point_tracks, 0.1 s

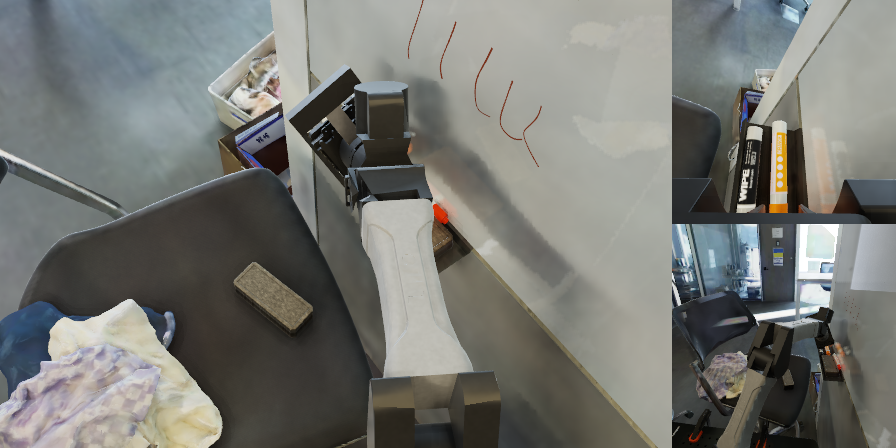R 37 -99 826, -24 -40 89, 77 -64 -8, 29. Camera 829, 0 -49 -87
0: (389.5, 182.1, 0.719)
1: (349.1, 164.4, 0.828)
2: (375.8, 142.0, 0.824)

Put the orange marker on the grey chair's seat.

0: (387.7, 183.3, 0.735)
1: (349.5, 166.4, 0.844)
2: (375.9, 144.3, 0.839)
